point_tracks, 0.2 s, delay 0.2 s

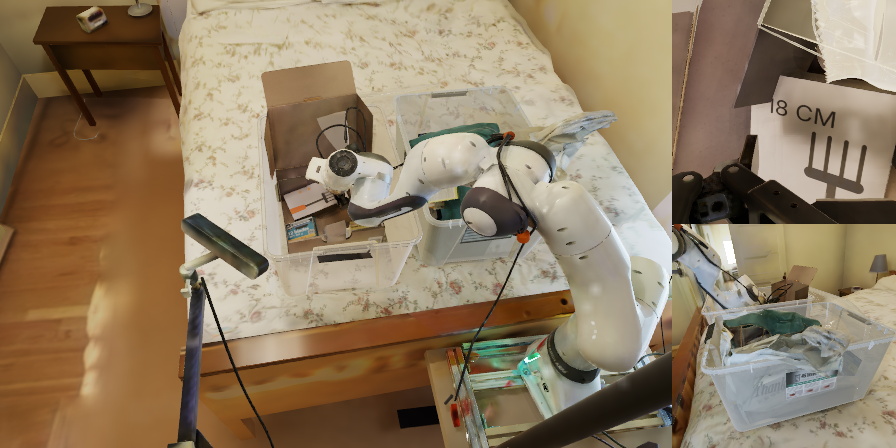R -9 -108 1422, -8 11 99, 45 89 -6, 88. Camera 1103, 0 -57 -82
0: (336.3, 182.5, 1.303)
1: (325.5, 175.2, 1.425)
2: (340.8, 205.3, 1.418)

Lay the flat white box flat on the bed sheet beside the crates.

0: (337.3, 177.4, 1.307)
1: (325.8, 169.6, 1.428)
2: (341.6, 199.3, 1.425)
